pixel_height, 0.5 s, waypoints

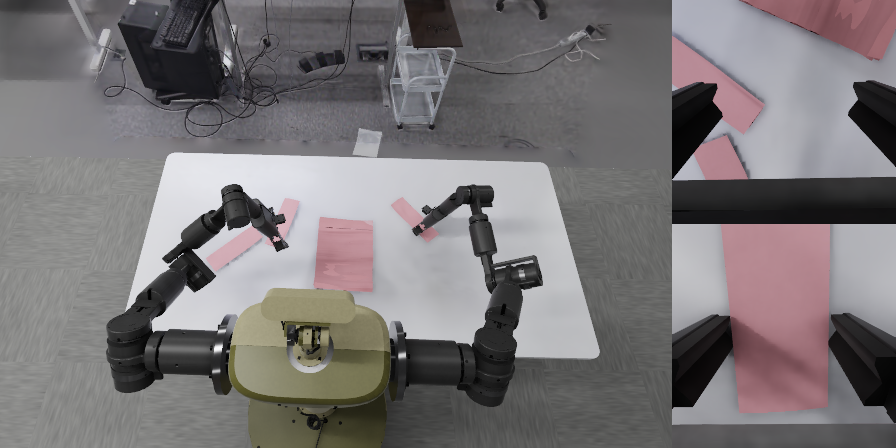R 365 1372 705, -13 98 17, 80 0 60, 65. L -158 1212 587, 28 95 10, 34 0 -94, 78. Camera 1379, 2 89 46, 100 -2 0

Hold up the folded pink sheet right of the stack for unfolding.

R423229006499501500497 L282235167500500500500
